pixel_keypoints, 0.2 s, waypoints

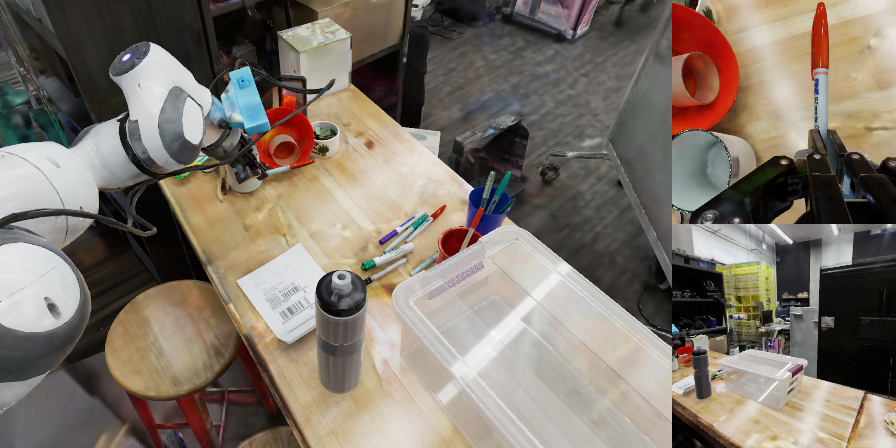R -147 -100 971, 40 37 84, 30 81 -50, 9. Camera 772, 0 -68 -73

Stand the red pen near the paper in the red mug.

R397370466434415464434428469
